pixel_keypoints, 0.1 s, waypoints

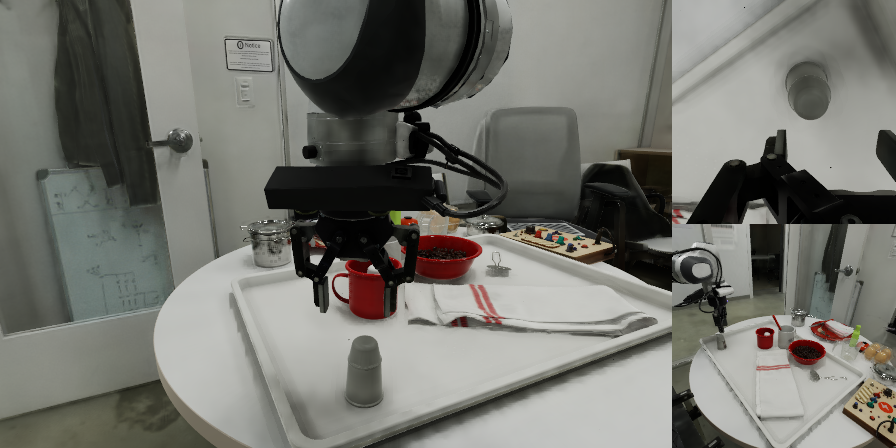R 22 94 435, 3 95 31, -98 -2 19, 65. Camera 310, -3 -97 -26

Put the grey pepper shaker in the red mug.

R525468466569632451487625456
